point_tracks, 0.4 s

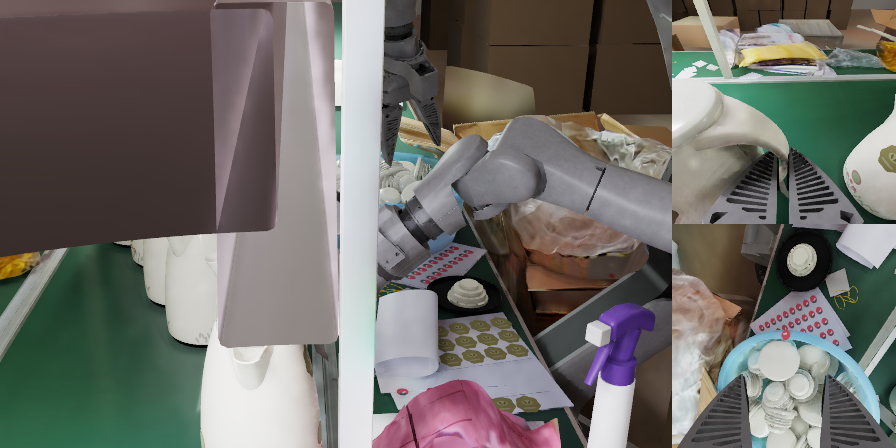R 148 -145 1615, 15 80 58, -88 38 -28, 98. L -89 148 1054, -76 61 23, -1 -37 93, 12. Camera 714, 0 -93 -38
0: (405.8, 93.8, 1.546)
1: (438.2, 138.5, 1.632)
2: (386.0, 159.9, 1.599)
10: (336.9, 284.7, 1.026)
11: (265.9, 335.2, 1.069)
12: (264.2, 347.7, 1.040)

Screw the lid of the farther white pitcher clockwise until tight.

0: (405.0, 93.4, 1.545)
1: (437.5, 138.3, 1.631)
2: (384.9, 159.6, 1.597)
10: (319.9, 303.3, 1.035)
11: (248.6, 356.2, 1.068)
12: (248.0, 364.5, 1.049)
